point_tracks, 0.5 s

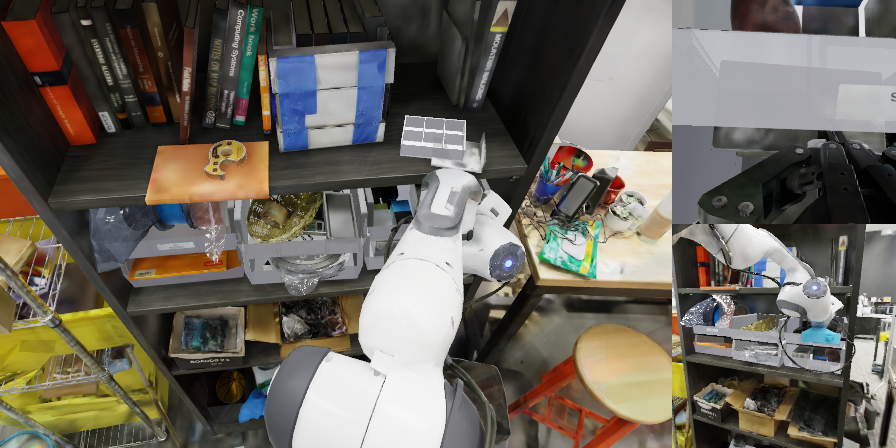R 245 -39 1017, -9 -29 95, -100 6 -7, 0. Camera 1053, 1 -63 -77
0: (458.0, 222.0, 0.903)
1: (443.8, 207.1, 1.017)
2: (435.6, 207.6, 1.016)

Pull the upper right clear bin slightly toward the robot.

0: (446.6, 230.0, 0.885)
1: (434.2, 222.2, 1.004)
2: (425.8, 222.6, 1.003)
